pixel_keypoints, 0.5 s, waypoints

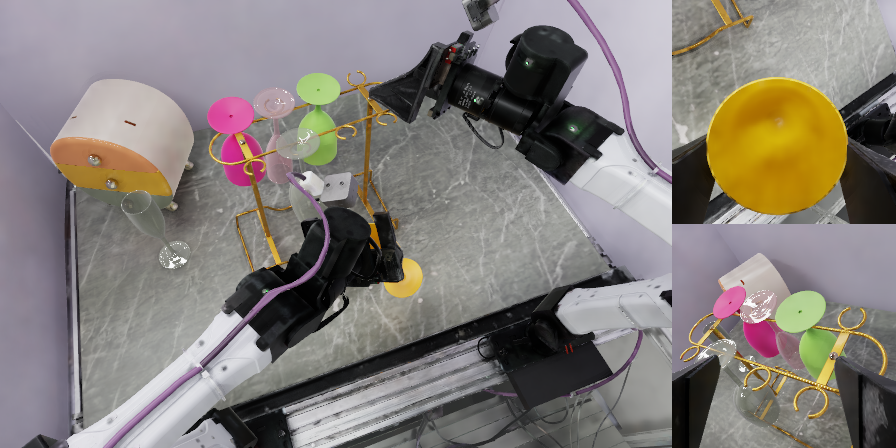R 85 -208 612, -82 -50 29, 53 -45 71, 91. L 57 45 656, 42 -37 83, 88 -8 -47, 82. Camera 833, 0 -51 -86

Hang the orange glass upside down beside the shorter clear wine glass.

R663386498583312480599337523 L473611462527515436502536435
